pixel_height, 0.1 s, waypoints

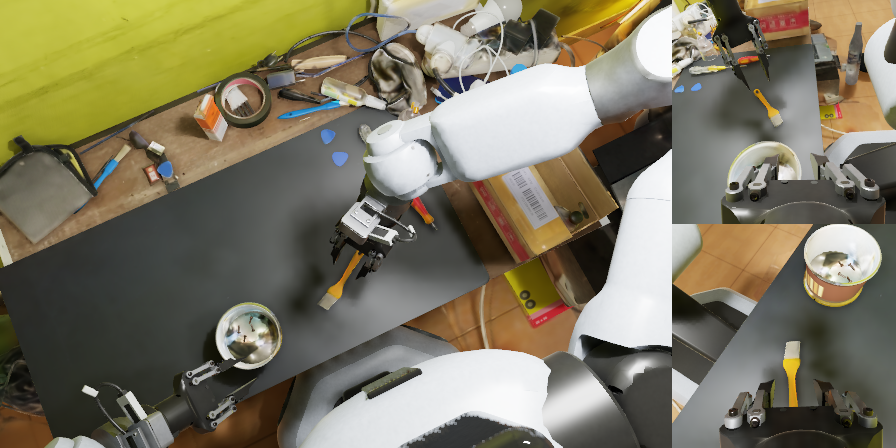R 19 1046 154, -24 90 -35, -83 0 56, 45. L -138 977 -15, 58 70 41, 46 12 -88, 35. Camera 1123, 0 98 22, 100 0 0

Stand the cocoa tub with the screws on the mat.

done
